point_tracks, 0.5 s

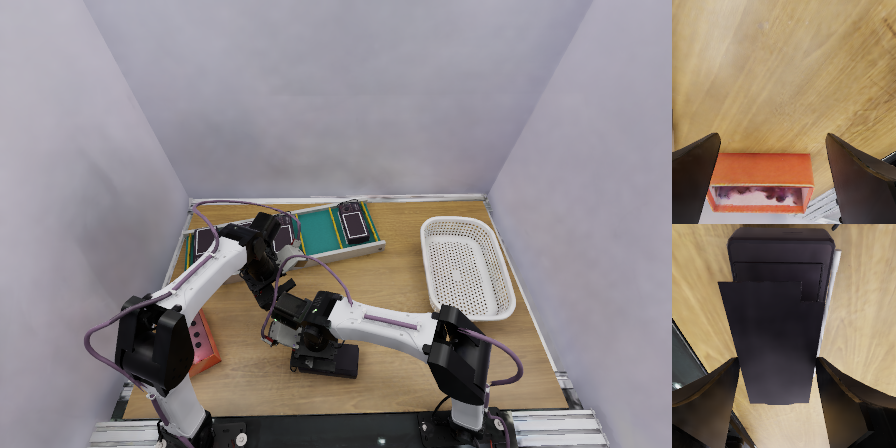R -22 322 775, -14 62 78, 9 -77 63, 62. L -197 186 840, 14 55 82, 56 64 -53, 86. Camera 887, -1 -62 -78
0: (333.5, 337.2, 0.682)
1: (325.2, 370.8, 0.749)
2: (328.9, 336.8, 0.801)
10: (246.3, 274.0, 0.742)
11: (271.8, 308.1, 0.812)
12: (254.8, 278.4, 0.868)

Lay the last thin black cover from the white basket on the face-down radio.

0: (333.0, 341.8, 0.705)
1: (325.1, 371.4, 0.776)
2: (328.8, 343.4, 0.819)
10: (246.2, 274.0, 0.742)
11: (271.8, 308.2, 0.812)
12: (254.8, 278.3, 0.868)
